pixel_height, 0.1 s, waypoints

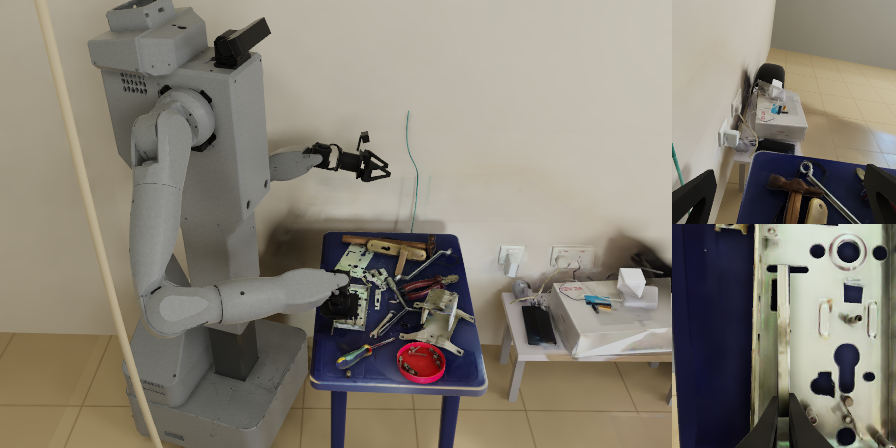R 13 1280 1406, 5 90 44, 99 0 -11, 7. L 156 1031 1809, 98 21 -4, 0 -19 -98, 89. Camera 1302, 0 56 83, 100 0 0

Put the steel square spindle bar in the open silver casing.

R341317018501499500493 L386170271500500500499
